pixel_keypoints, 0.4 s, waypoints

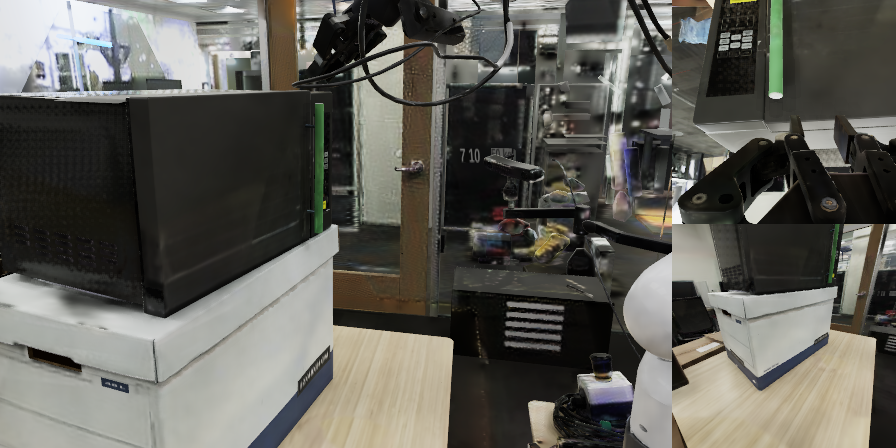R -20 -223 788, -60 57 56, -56 21 -81, 30. Camera 589, 0 -96 -26

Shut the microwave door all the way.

R564115456526205490485196426
